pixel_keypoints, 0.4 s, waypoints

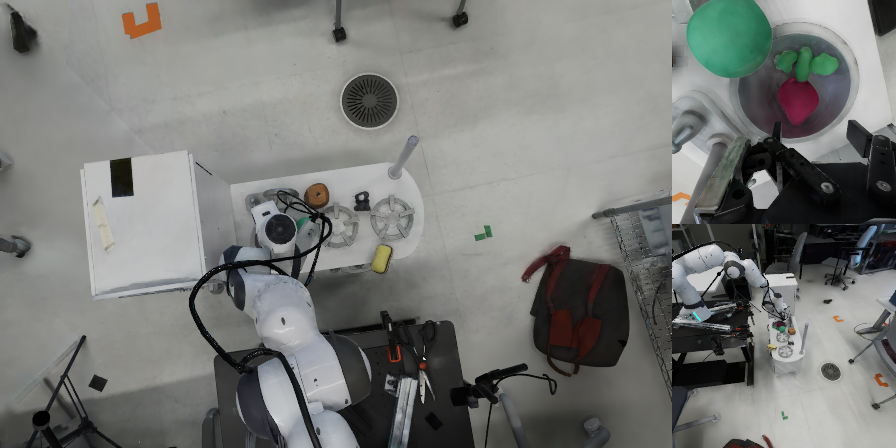R -195 48 1385, -21 11 97, -35 92 -18, 72. Camera 1439, -1 -10 -99

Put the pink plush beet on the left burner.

R441522567444503561431547562
